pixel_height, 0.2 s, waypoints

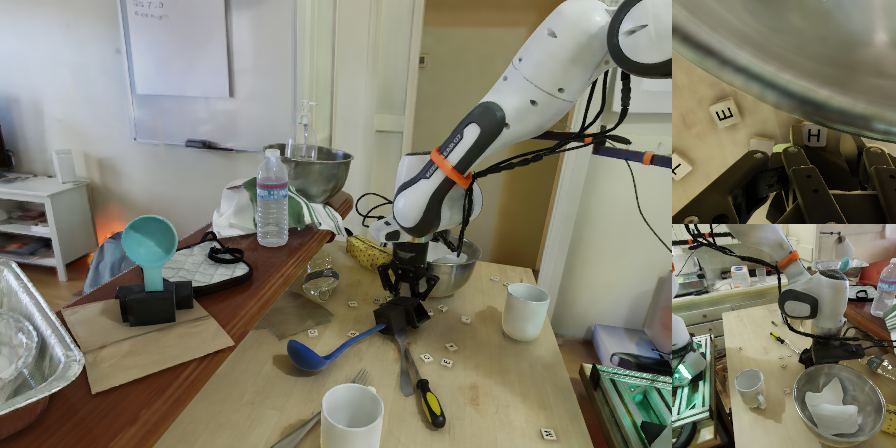R 175 494 836, 0 100 -1, 87 -1 -49, 33. Camera 514, 1 34 94, 100 -4 0

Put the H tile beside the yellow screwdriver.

R403308015501500500501
